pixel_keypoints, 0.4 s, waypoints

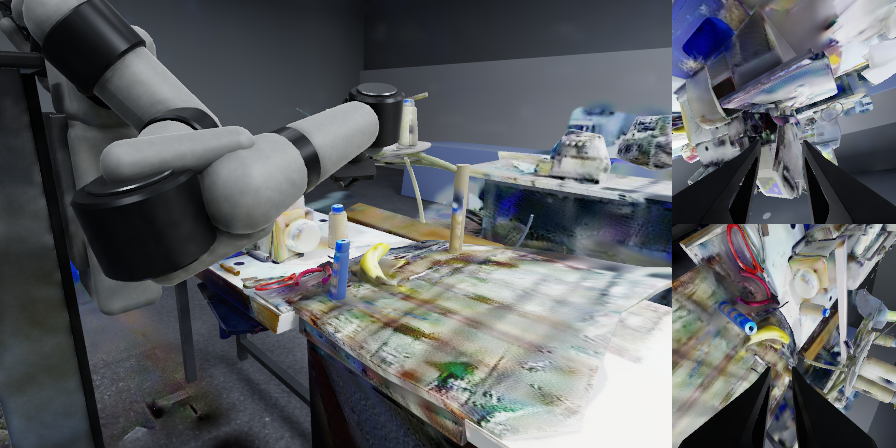R 14 -74 735, -10 47 88, -14 -88 46, 19. L -386 -114 1183, 74 45 50, -22 -54 81, 39. Camera 388, 0 -96 -28

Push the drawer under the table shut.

R512427533497487535497464528 L321405500363431503362448497
